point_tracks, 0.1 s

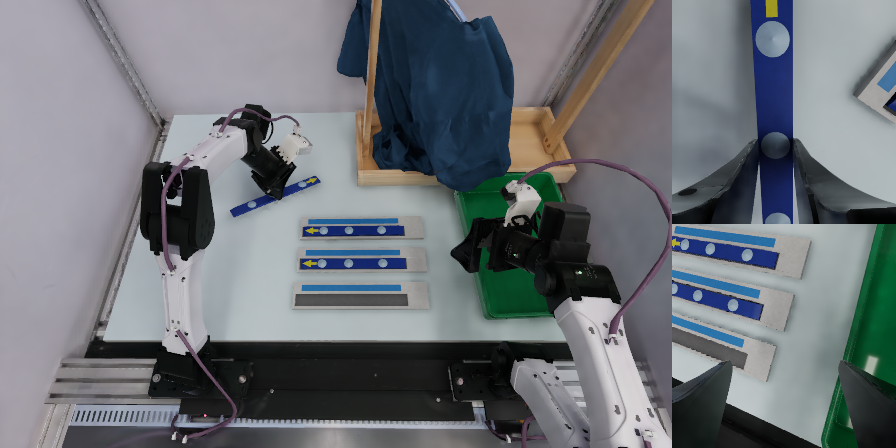R 275 47 765, -39 -29 88, 92 -9 38, 88. L -149 -85 991, 41 32 85, 56 65 -51, 25. Camera 858, -2 -51 -86
0: (524.0, 271.9, 0.660)
1: (452.8, 251.0, 0.744)
2: (495.6, 244.6, 0.785)
10: (250.0, 170.5, 0.888)
11: (282.3, 196.5, 0.979)
12: (273.8, 185.8, 1.002)

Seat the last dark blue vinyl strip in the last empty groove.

0: (523.9, 272.0, 0.660)
1: (452.7, 251.1, 0.744)
2: (495.6, 244.6, 0.785)
10: (246.8, 175.4, 0.854)
11: (275.0, 196.0, 0.959)
12: (269.5, 192.1, 0.967)
